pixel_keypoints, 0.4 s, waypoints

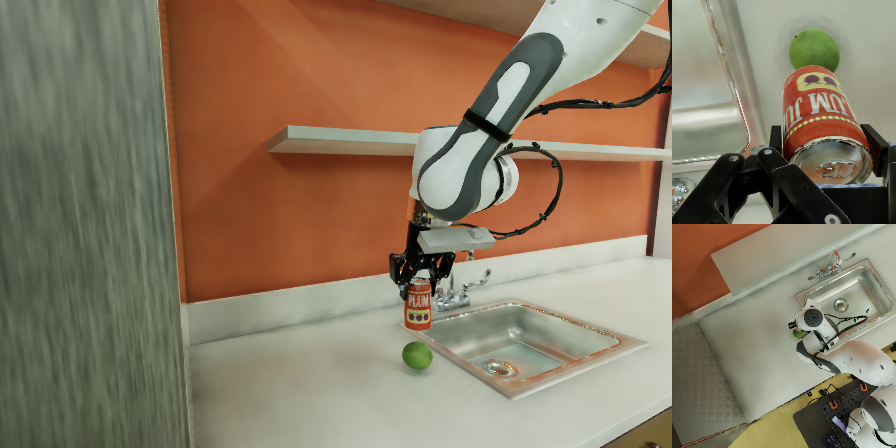R 173 149 720, -4 93 36, -96 7 -28, 58. Camera 396, -2 -99 -12

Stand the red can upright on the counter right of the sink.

R659518551654589540640591558
